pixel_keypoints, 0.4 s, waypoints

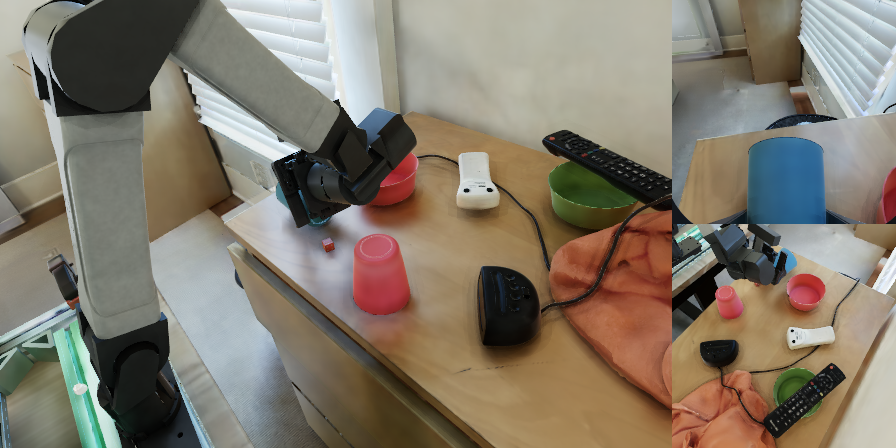R -35 -30 728, -41 -10 91, 84 -42 34, 63. Camera 460, -16 -76 -63

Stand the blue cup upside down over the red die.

R493349344456425380499383377
